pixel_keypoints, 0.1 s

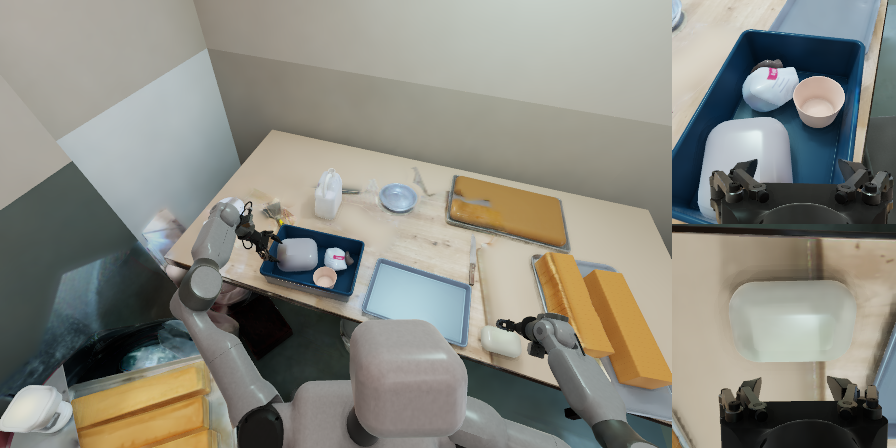R 670 402 1157, 10 26 96, -96 -21 16, 74. L -231 117 1221, 59 49 65, 0 80 -60, 89. Camera 1213, 2 -64 -77

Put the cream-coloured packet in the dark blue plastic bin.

R684655501683657501655646502 L423523500443559500446526500
